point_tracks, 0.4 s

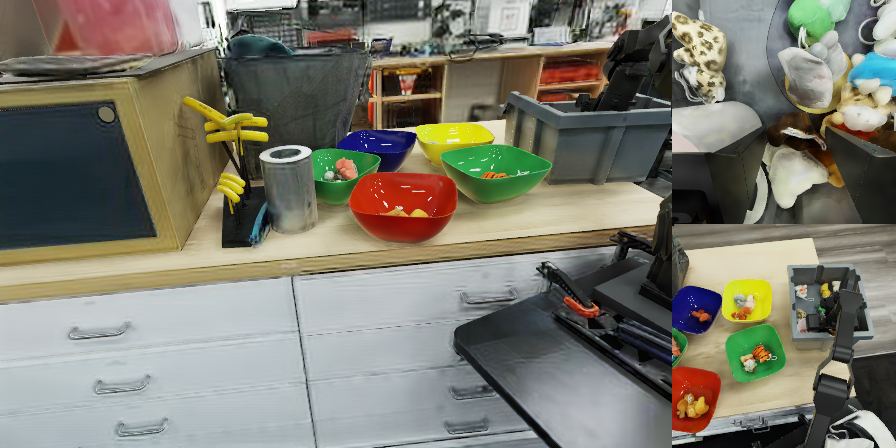R 623 -176 918, -4 79 61, 100 2 3, 54. Camera 387, -6 -87 -48
0: (615.6, 103.3, 0.845)
1: (576.6, 151.3, 0.917)
2: (606.3, 152.2, 0.920)

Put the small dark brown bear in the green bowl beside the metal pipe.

0: (614.0, 106.0, 0.851)
1: (574.9, 153.7, 0.922)
2: (605.1, 154.8, 0.924)
